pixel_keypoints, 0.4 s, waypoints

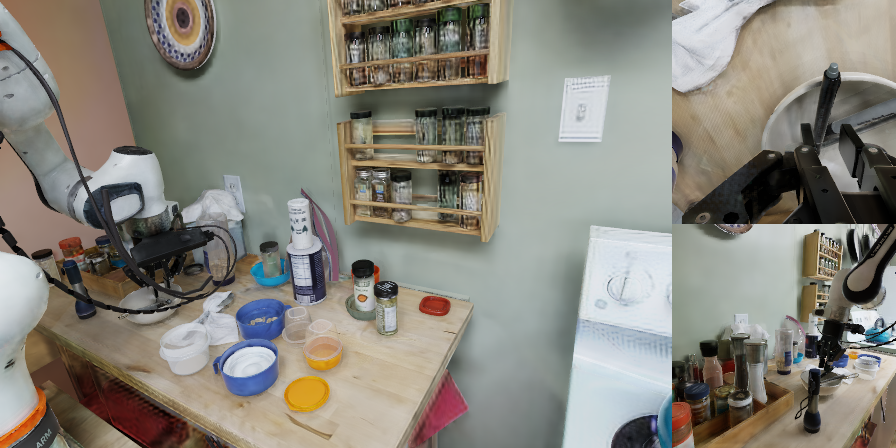R -412 153 943, -8 85 51, -77 28 -58, 21. Camera 516, -8 -93 -35

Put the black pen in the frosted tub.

R321552509336609507322617511
